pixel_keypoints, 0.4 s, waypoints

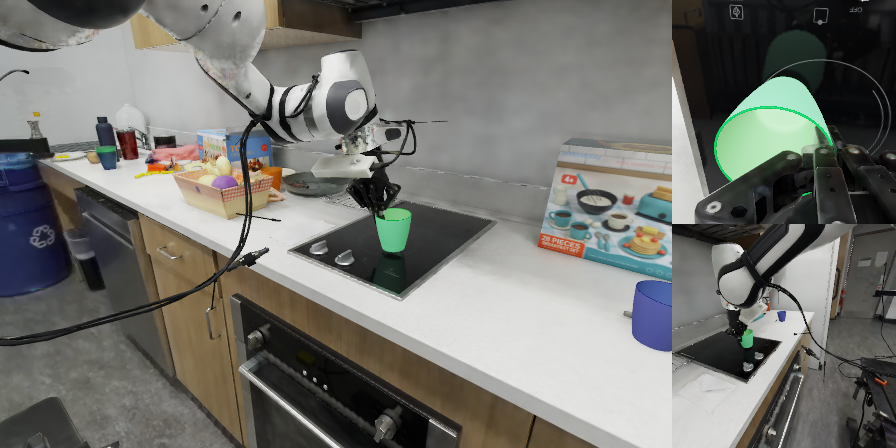R 97 -12 794, 26 85 45, -76 -11 64, 4. Camera 350, -1 -93 -37

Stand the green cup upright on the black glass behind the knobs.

R532423512547497515541496509
